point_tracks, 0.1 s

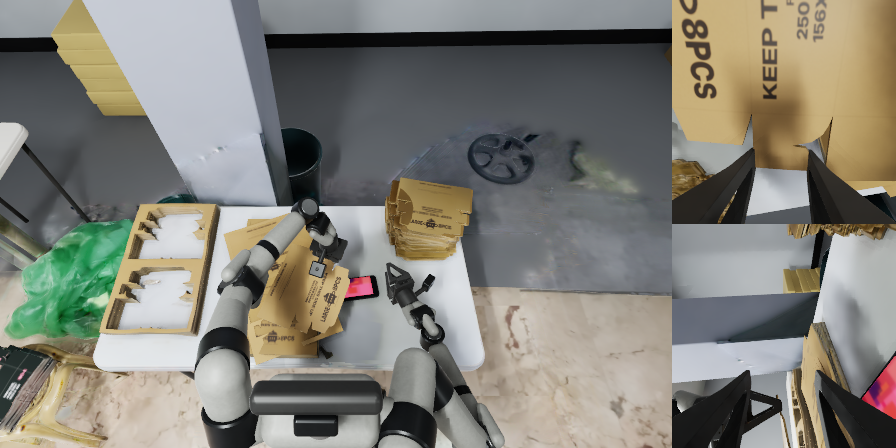R 167 146 1212, -40 -71 58, 3 62 78, 49. L -21 110 1228, 1 53 85, -94 -29 19, 39. Camera 1260, -1 -53 -85
0: (408.6, 301.9, 1.143)
1: (390.0, 264.5, 1.185)
2: (388.3, 276.0, 1.239)
10: (328.4, 239.6, 1.126)
11: (320.8, 255.6, 1.234)
12: (338.1, 261.2, 1.222)

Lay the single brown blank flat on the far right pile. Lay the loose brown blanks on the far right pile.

0: (407.1, 309.1, 1.134)
1: (384.5, 272.8, 1.171)
2: (383.1, 283.9, 1.226)
10: (328.4, 239.7, 1.126)
11: (322.7, 256.2, 1.232)
12: (336.3, 260.7, 1.223)
